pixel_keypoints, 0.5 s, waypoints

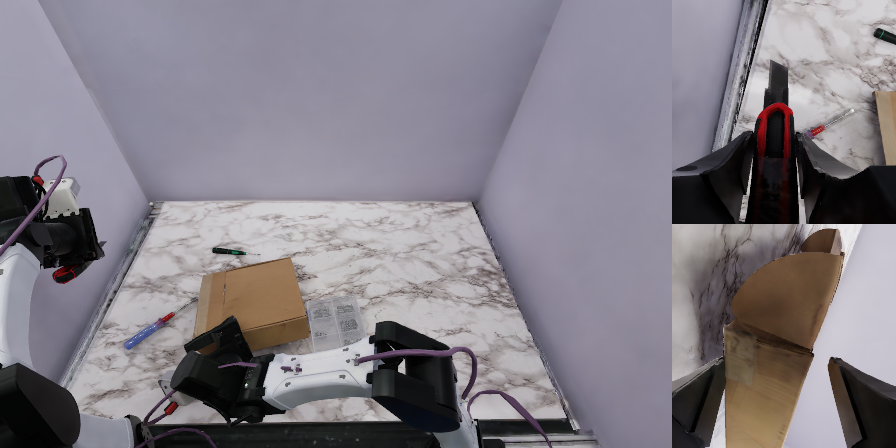R -214 247 719, -45 -10 89, -30 -92 -26, 80. L -513 58 695, -21 -2 98, 96 -19 20, 32. Camera 816, 2 -70 -71

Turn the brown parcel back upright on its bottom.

R414716505408699503393645501 L218553500258540495248544505
